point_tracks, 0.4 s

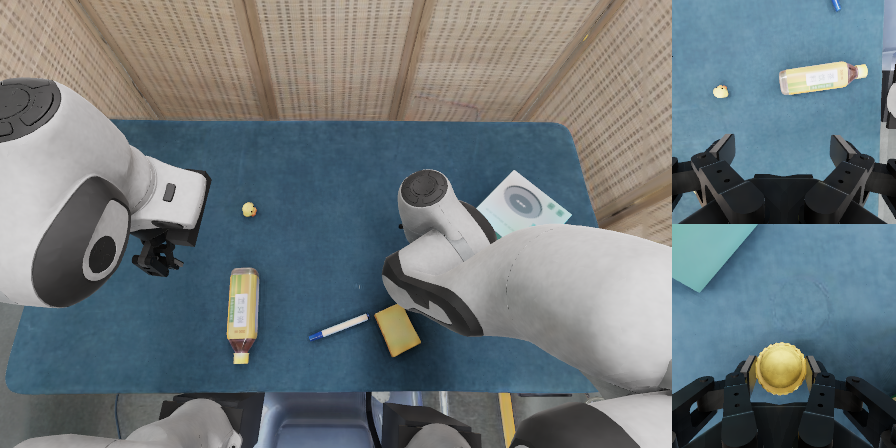R 216 69 831, 26 38 89, -12 93 -36, 43. L -243 18 576, -1 32 95, -12 94 -32, 85. Camera 863, 1 -35 -94
0: (428.4, 235.7, 0.724)
1: (430.6, 241.0, 0.842)
2: (429.8, 267.1, 0.820)
10: (146.8, 208.2, 0.462)
11: (174.6, 267.6, 0.559)
12: (191.3, 204.9, 0.593)

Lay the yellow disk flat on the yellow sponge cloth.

0: (408.0, 285.2, 0.679)
1: (413.0, 292.4, 0.789)
2: (412.5, 302.9, 0.781)
